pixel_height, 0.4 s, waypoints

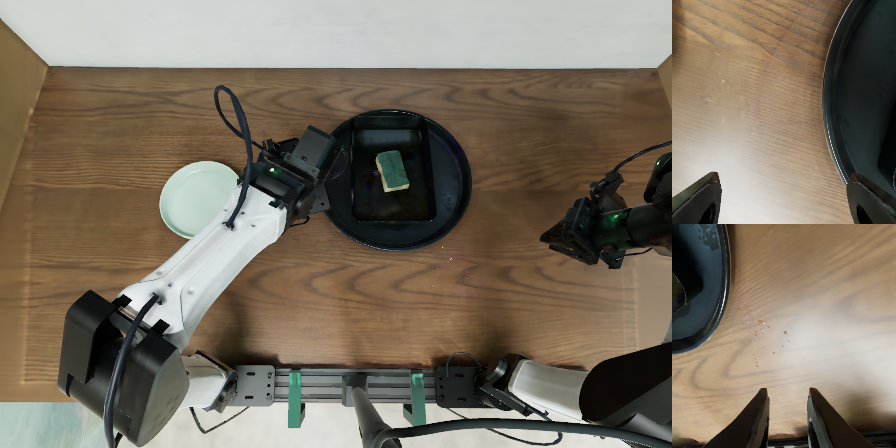R 368 605 177, -30 94 13, 80 33 -50, 19. L -73 642 273, -7 92 39, 96 -4 27, 60. Camera 787, 0 95 32, 100 0 0

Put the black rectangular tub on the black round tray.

R551241182500500500501 L245225174529476517501
